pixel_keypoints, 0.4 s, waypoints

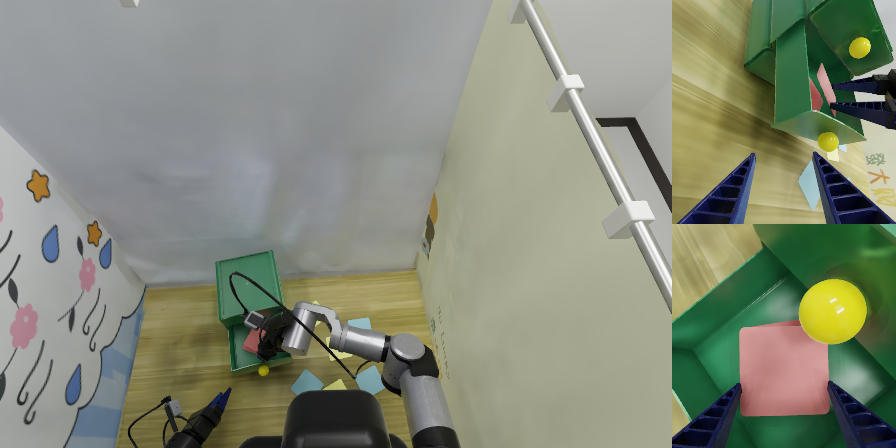R -217 356 1224, -52 32 79, 41 -72 56, 76. L -323 486 1152, 31 -52 80, 64 -51 -58, 52. Camera 1368, 0 -49 -87

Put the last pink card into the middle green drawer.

R444666507421691509435654505 L364809500396745498382757502
